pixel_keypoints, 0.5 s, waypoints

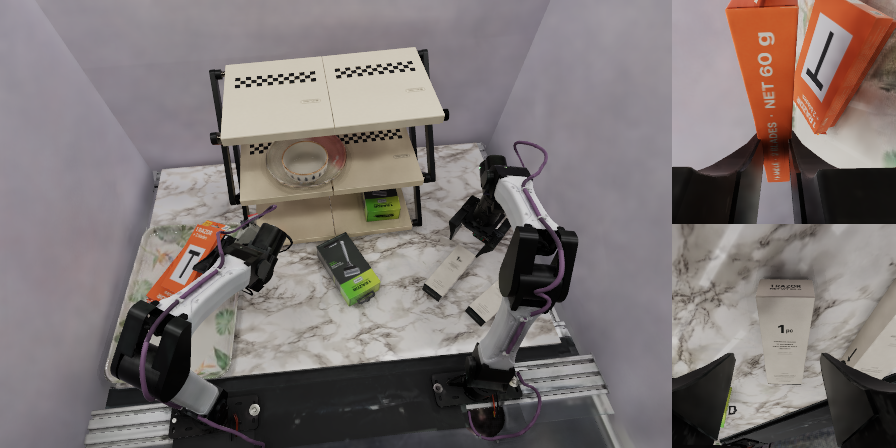R 349 51 1000, 4 50 86, 74 57 -36, 73. L -322 104 905, -80 -15 59, 45 49 75, 18. Camera 962, -2 -55 -83

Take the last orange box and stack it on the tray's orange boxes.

R643497497613519496646553490 L397595572363578538360573554
